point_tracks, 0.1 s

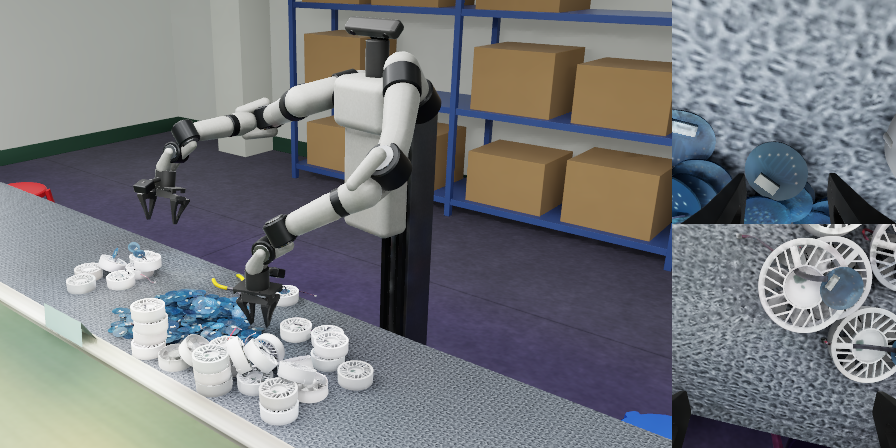R -490 -17 1991, -11 99 12, -91 -15 39, 89. L -182 231 1687, 1 94 34, 93 11 -35, 40. Base. Camera 824, 0 -94 -34
0: (165.6, 175.4, 1.977)
1: (177.7, 220.7, 1.969)
2: (146.3, 215.0, 2.012)
10: (257.2, 274.6, 1.647)
11: (270.8, 322.8, 1.677)
12: (248.6, 318.7, 1.698)
base: (0.000, 0.000, 0.000)

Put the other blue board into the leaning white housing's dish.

10: (256.3, 274.4, 1.646)
11: (269.6, 322.7, 1.676)
12: (247.6, 318.5, 1.697)
